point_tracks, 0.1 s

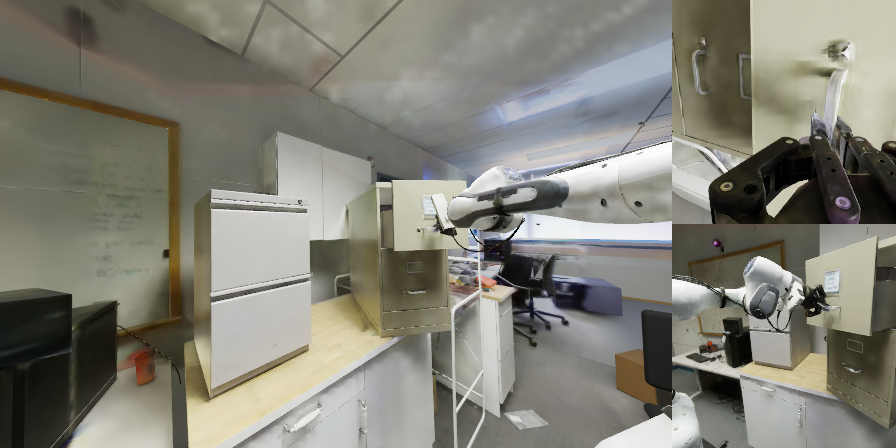R 422 20 830, -13 45 88, -9 -89 44, 12. Camera 545, -3 -100 2
0: (454.8, 214.6, 0.724)
1: (437.2, 232.1, 0.823)
2: (434.8, 225.2, 0.837)

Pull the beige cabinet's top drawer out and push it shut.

0: (444.3, 216.0, 0.779)
1: (428.9, 231.0, 0.881)
2: (427.7, 226.9, 0.890)
